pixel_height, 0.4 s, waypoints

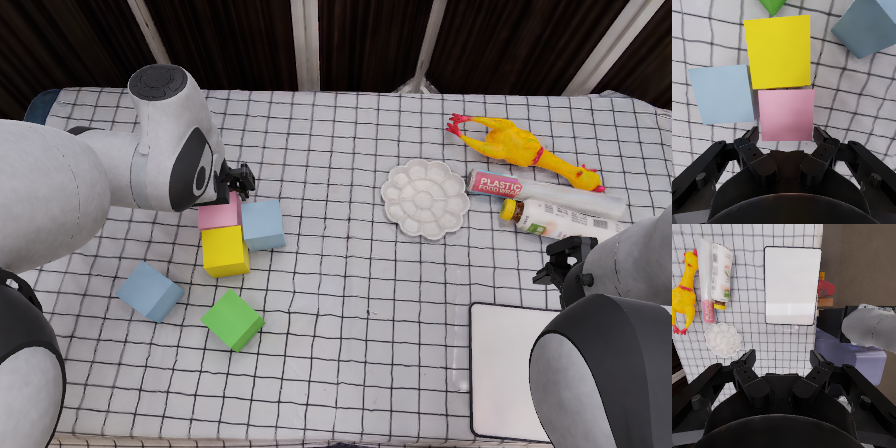R 252 517 93, -1 100 1, -7 1 -100, 85. L -204 772 365, 1 100 0, -100 1 -9, 85. Camera 831, 2 93 38, 100 -2 0

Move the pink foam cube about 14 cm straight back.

L221199048500500500460
